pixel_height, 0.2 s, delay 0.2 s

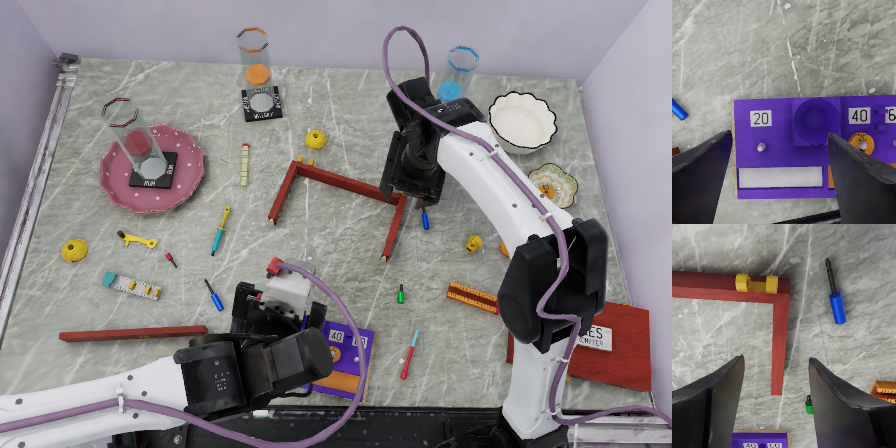R 159 764 388, 4 97 23, 96 2 -27, 48. L -46 739 159, 17 68 72, 97 2 -25, 73. Camera 851, 4 92 40, 100 -5 0

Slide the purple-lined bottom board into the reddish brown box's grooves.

R404197087491505500499 L302340081485495502499
